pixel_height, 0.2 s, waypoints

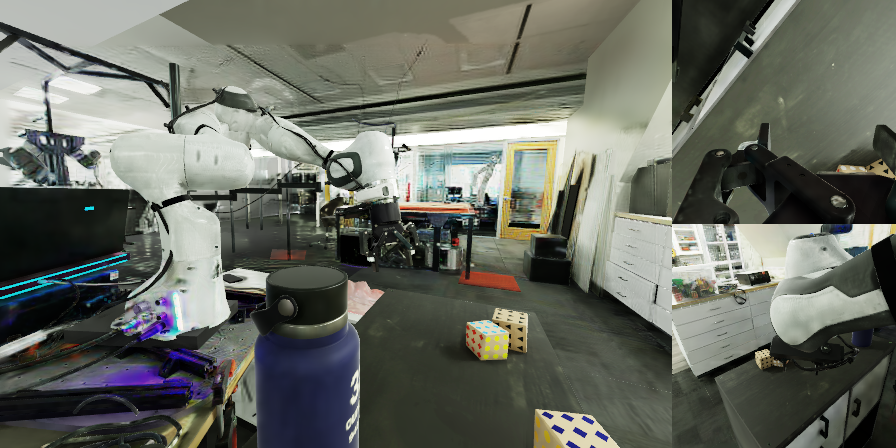R 143 187 650, 14 98 -15, 96 -11 24, 87. Camera 669, 0 11 99, 100 0 0

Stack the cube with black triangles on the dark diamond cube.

R434273484508533506501
